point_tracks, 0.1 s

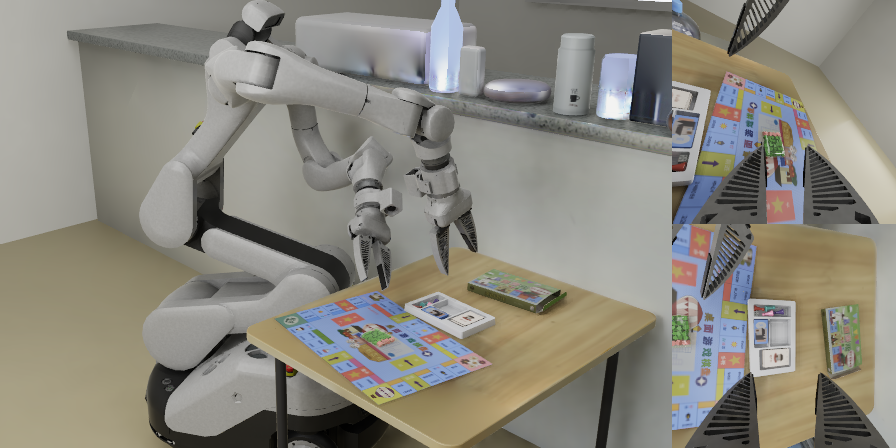R 264 72 1723, 26 82 51, 74 -51 44, 81. L 85 122 1772, 2 78 -62, -77 -38 -51, 51. Base. Camera 828, 0 -94 -34
0: (447.7, 211.7, 1.661)
1: (442.4, 270.2, 1.701)
2: (474.0, 245.2, 1.745)
10: (371.6, 235.9, 1.846)
11: (362.2, 273.2, 1.754)
12: (386.3, 284.3, 1.790)
base: (0.000, 0.000, 0.000)

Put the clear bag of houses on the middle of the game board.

0: (447.7, 211.8, 1.661)
1: (442.2, 270.4, 1.701)
2: (474.1, 245.3, 1.745)
10: (370.8, 234.0, 1.847)
11: (360.9, 271.1, 1.754)
12: (385.4, 282.4, 1.791)
